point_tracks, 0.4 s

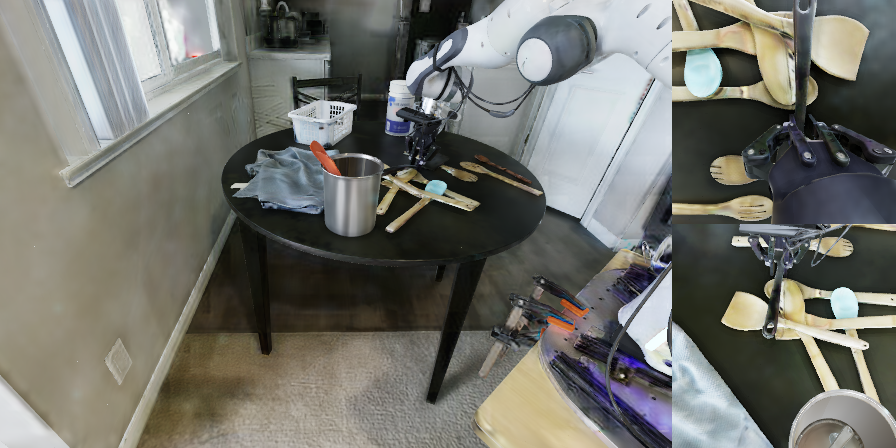R 270 -197 1109, -20 88 43, -58 -46 67, 27. Camera 456, 2 -83 -55
0: (426.5, 130.9, 1.058)
1: (420.3, 168.5, 1.093)
2: (410.1, 163.9, 1.125)

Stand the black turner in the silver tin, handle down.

0: (426.9, 131.1, 1.056)
1: (417.8, 167.5, 1.100)
2: (413.4, 165.5, 1.113)
